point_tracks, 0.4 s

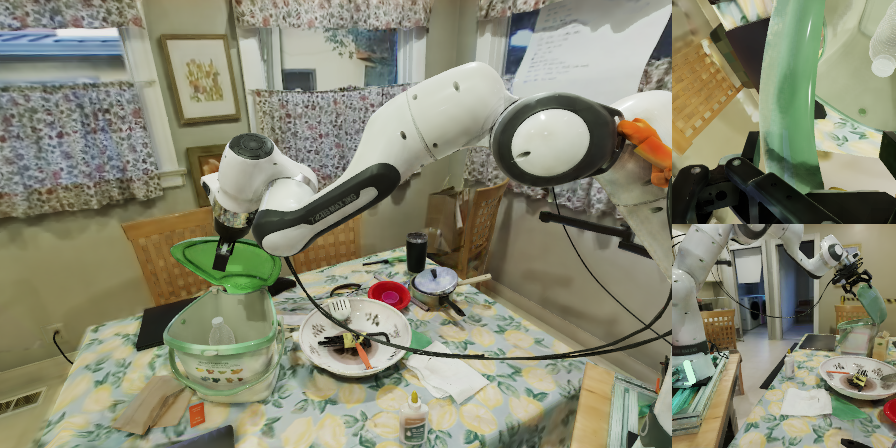R -266 70 778, -38 57 73, -5 77 -63, 88. Camera 711, -6 -93 -36
0: (232.3, 224.7, 0.691)
1: (230.3, 235.3, 0.812)
2: (218.3, 272.7, 0.744)

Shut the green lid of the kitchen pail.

0: (226.2, 269.1, 0.640)
1: (225.3, 260.7, 0.764)
2: (216.1, 307.0, 0.718)
